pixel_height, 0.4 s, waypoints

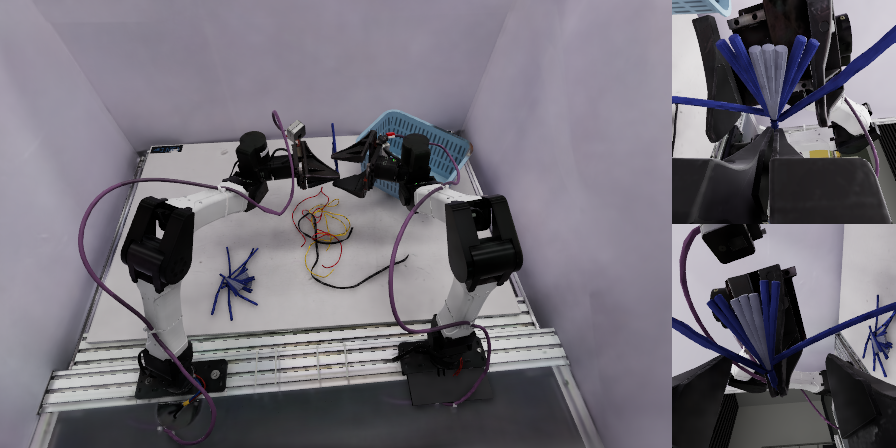R -4 610 582, -94 6 33, 3 100 -9, 81. L -13 605 562, 99 1 16, 3 -98 -18, 3. Camera 864, -1 82 57, 100 1 0

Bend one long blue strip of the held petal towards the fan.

R337162262464502496492 L334174258500500500497
